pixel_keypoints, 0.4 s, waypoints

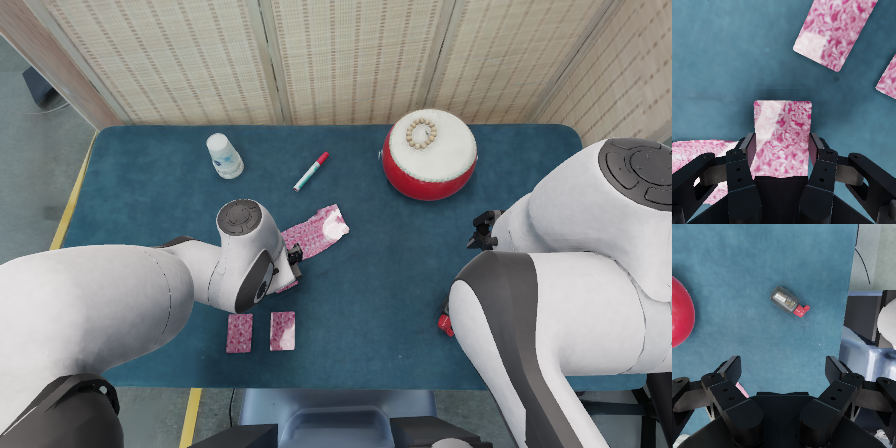R 224 78 562, 0 35 94, 3 93 -35, 85. L -135 113 862, 5 38 92, -89 43 -13, 52. Camera 879, -2 -39 -92

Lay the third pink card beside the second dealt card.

L465607452460627461485619454
